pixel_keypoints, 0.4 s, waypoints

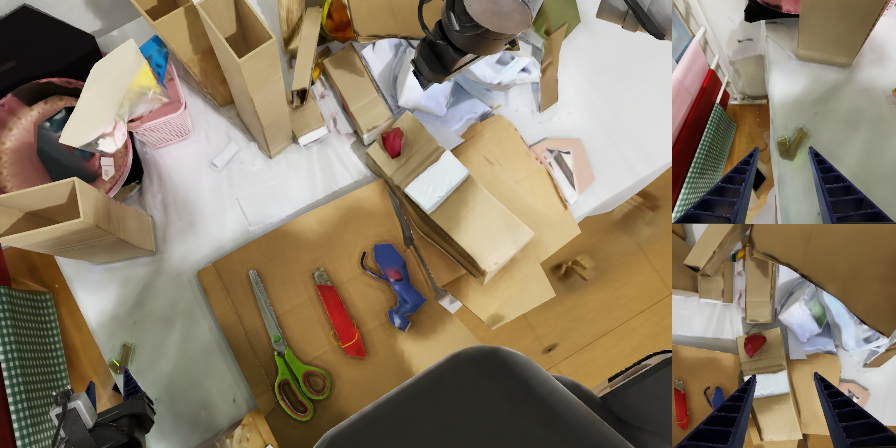R 144 -204 832, -14 9 99, 83 -53 17, 59. L -336 230 908, -32 -60 73, 92 -39 8, 51. Camera 989, 0 -20 -98

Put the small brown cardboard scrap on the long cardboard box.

R638226500581299500629254500 L278838501298718501250749500
